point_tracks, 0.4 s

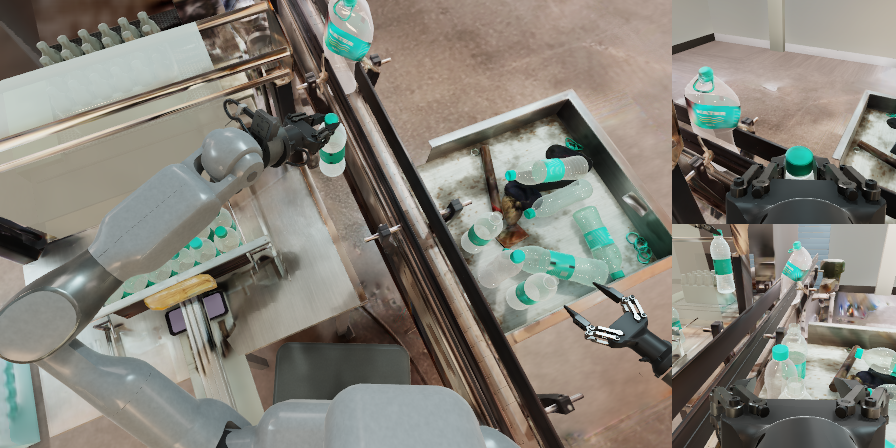R 527 155 884, -52 -56 65, 82 -53 21, 89. L -9 -221 880, 57 -43 70, 76 60 -25, 30. Camera 1228, 0 -37 -93
0: (636.5, 337.0, 0.806)
1: (563.1, 310.4, 0.873)
2: (598.5, 281.8, 0.895)
10: (296.1, 136.7, 0.796)
11: (340.7, 127.2, 0.874)
12: (322.9, 114.7, 0.886)

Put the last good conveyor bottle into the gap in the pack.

0: (636.5, 337.0, 0.806)
1: (563.0, 310.4, 0.873)
2: (598.6, 281.8, 0.895)
10: (245.6, 163.8, 0.775)
11: (282.0, 140.6, 0.862)
12: (273.8, 136.8, 0.865)
